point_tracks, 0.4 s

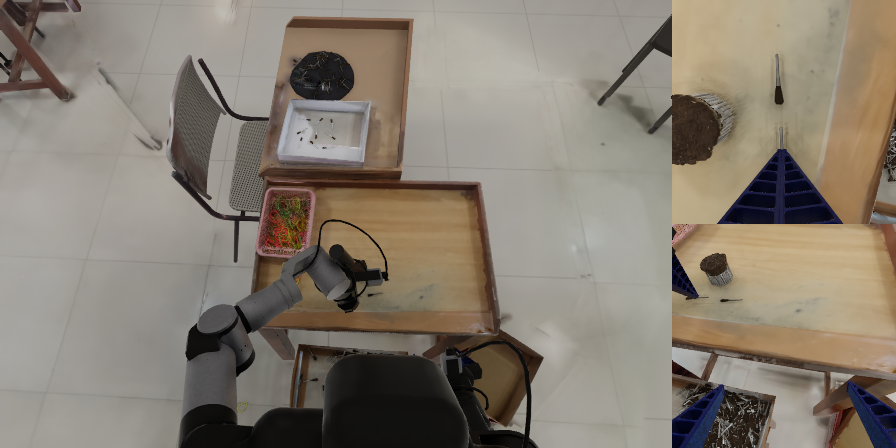R 251 328 1080, -13 -48 87, 99 -15 7, 103. L 51 208 1229, 33 35 87, 17 89 -42, 2. Camera 1221, 0 -42 -91
0: (452.7, 392.7, 0.976)
1: (411.4, 357.8, 1.076)
2: (458.8, 349.6, 1.085)
10: (340.3, 287.1, 1.124)
11: (354.6, 300.1, 1.224)
12: (353.2, 292.7, 1.234)

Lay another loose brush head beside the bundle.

10: (341.4, 286.5, 1.133)
11: (355.4, 299.2, 1.233)
12: (354.2, 292.5, 1.242)
